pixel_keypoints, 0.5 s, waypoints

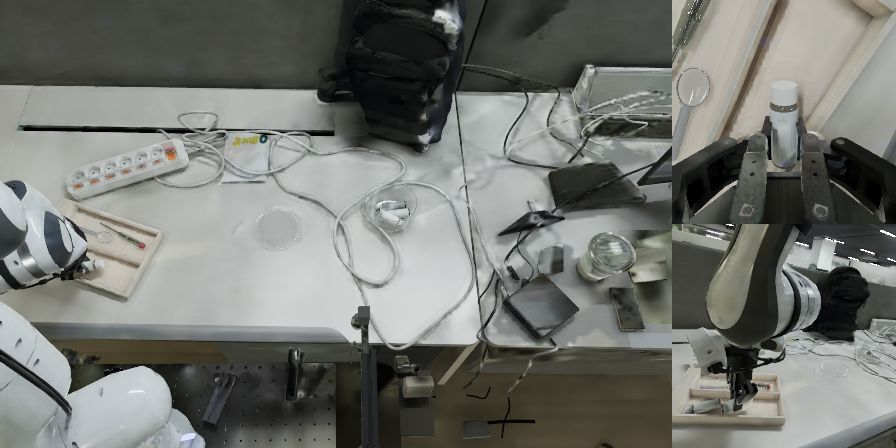R -603 100 1180, -5 45 89, 15 89 -44, 22. Camera 1150, 1 -44 -90

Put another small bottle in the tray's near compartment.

R229529518251549514251568518
